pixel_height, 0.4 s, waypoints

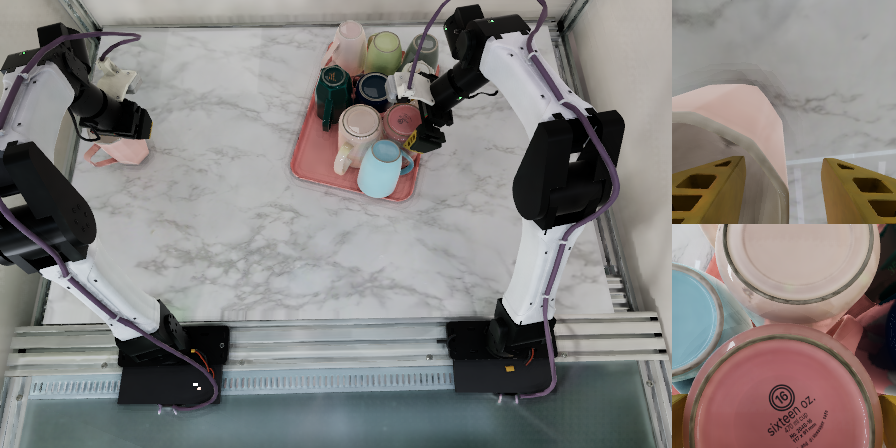R 136 701 443, -56 82 -7, -11 1 99, 92. L -402 715 433, 3 98 20, 99 -1 -12, 37. Camera 810, 0 95 32, 100 0 0

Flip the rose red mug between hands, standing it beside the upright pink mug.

R405123108499500500452 L129124122499499500501
